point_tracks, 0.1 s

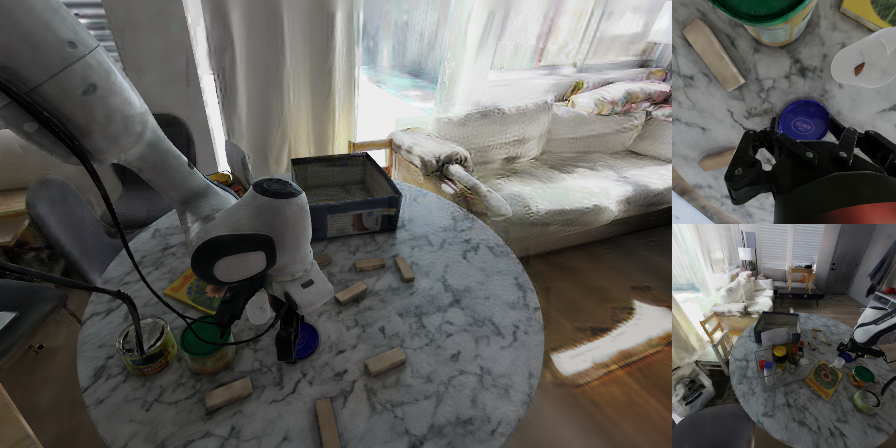R -80 231 656, 0 83 56, 8 -56 82, 89. Camera 566, 1 -82 -57
0: (290.7, 299.0, 0.588)
1: (289.8, 367.0, 0.611)
2: (299.8, 319.6, 0.701)

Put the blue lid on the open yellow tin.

0: (292.3, 298.3, 0.588)
1: (291.6, 366.2, 0.612)
2: (301.4, 318.9, 0.701)
